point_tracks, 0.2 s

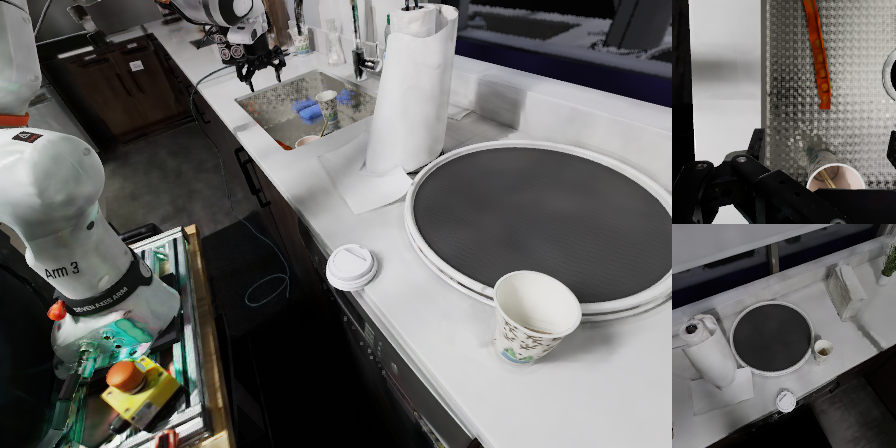R -222 -436 1040, 5 58 82, 86 -45 26, 88. Camera 476, -16 -72 -68
0: (256.7, 48.1, 0.942)
1: (250.2, 92.3, 1.025)
2: (281.3, 80.8, 1.054)

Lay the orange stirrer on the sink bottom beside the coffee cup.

0: (257.3, 47.2, 0.942)
1: (250.7, 91.4, 1.026)
2: (281.9, 80.0, 1.054)
